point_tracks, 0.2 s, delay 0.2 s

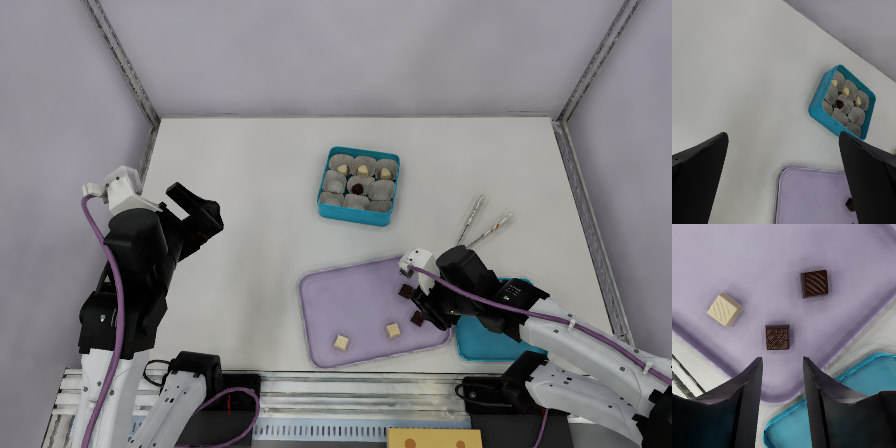R 187 170 921, -46 11 88, 58 -71 39, 31. L -245 -10 770, -7 -61 79, 84 -47 -29, 86. Camera 965, -3 -50 -86
0: (470.5, 311.4, 0.815)
1: (421.7, 317.9, 0.911)
2: (434.4, 298.1, 0.931)
10: (177.1, 266.3, 0.676)
11: (215.5, 202.9, 0.755)
12: (168.8, 232.2, 0.786)

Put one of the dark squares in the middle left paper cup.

0: (469.2, 314.2, 0.819)
1: (420.4, 320.6, 0.914)
2: (432.9, 300.8, 0.935)
10: (177.1, 266.3, 0.676)
11: (215.5, 202.9, 0.755)
12: (168.8, 232.2, 0.785)
